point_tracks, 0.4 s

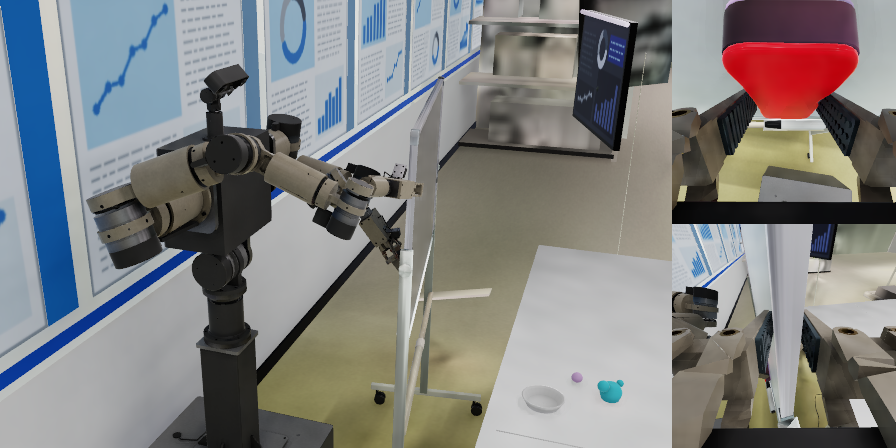R 184 -88 1787, 44 -4 90, 89 18 -43, 21. L 191 121 2055, 59 79 16, -20 34 -92, 50. Camera 1036, 0 -94 -34
0: (394.2, 187.3, 1.679)
1: (404.6, 186.0, 1.795)
2: (420.7, 188.7, 1.778)
10: (380.0, 233.5, 2.036)
11: (403.5, 272.8, 2.023)
12: (406.5, 262.9, 2.087)

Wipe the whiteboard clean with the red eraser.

0: (394.3, 187.2, 1.679)
1: (405.9, 186.2, 1.794)
2: (419.4, 188.5, 1.779)
10: (378.7, 235.5, 2.012)
11: (402.7, 274.9, 2.001)
12: (405.5, 265.5, 2.061)
